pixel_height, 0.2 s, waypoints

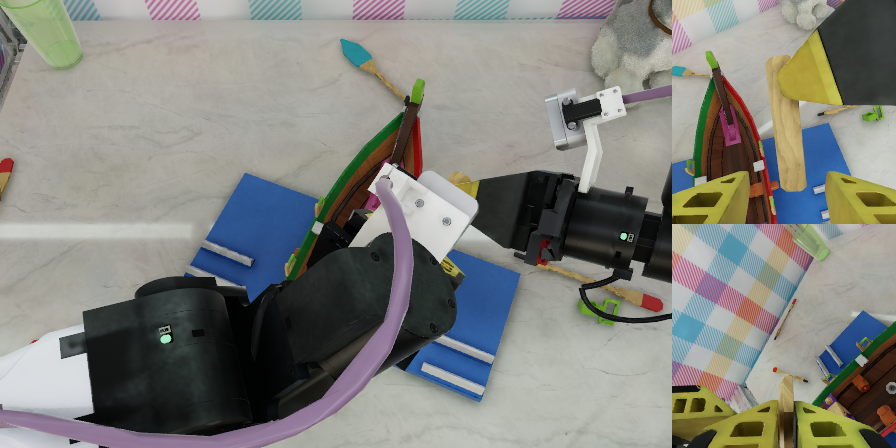R 98 423 245, -86 27 43, 47 74 48, 5. L 52 426 197, 48 56 68, 79 7 -61, 38. Camera 714, -2 89 46, 100 2 0

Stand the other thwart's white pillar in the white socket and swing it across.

R471184318516496504495 L422232311505497489501
